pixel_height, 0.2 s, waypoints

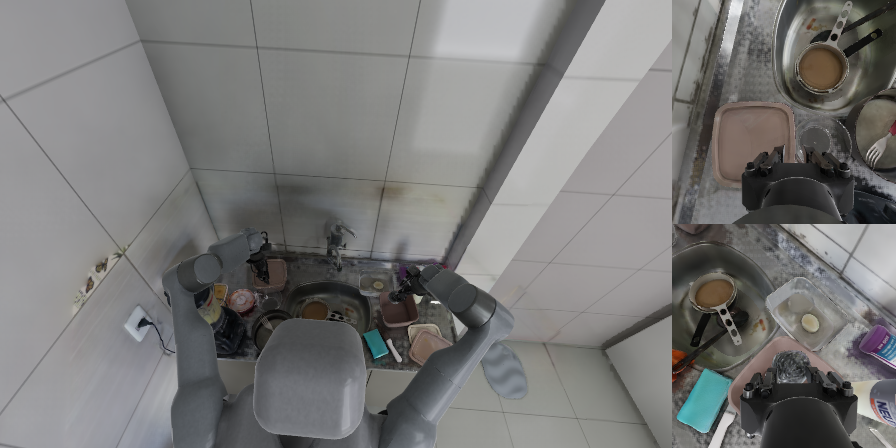R 297 1139 652, -27 93 27, 70 -1 71, 42. L -283 1134 724, 13 99 3, 16 0 -99, 30. Camera 1400, 2 72 69, 100 -3 0

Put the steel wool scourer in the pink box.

R397297261500500500497 L268280266500500500499
